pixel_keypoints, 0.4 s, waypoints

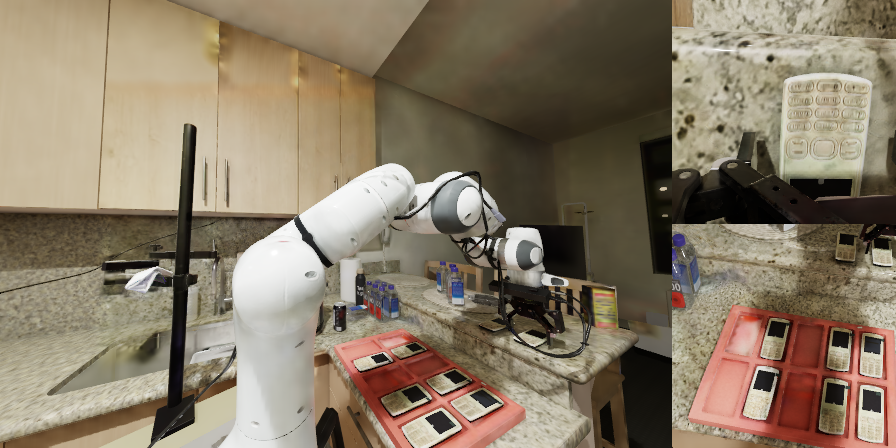R 615 360 597, 1 100 -5, -44 5 89, 86. Camera 467, -1 -100 5

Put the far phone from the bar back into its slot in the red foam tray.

R689611501706675534679661470
